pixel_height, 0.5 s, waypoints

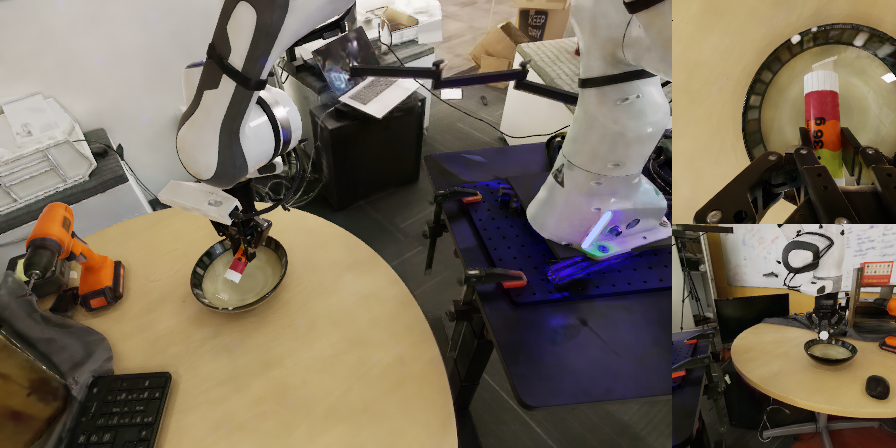R -227 529 474, -9 98 -18, -89 0 45, 29. Camera 641, -7 70 71, 100 9 0

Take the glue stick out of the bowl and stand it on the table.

R275250143559501470472
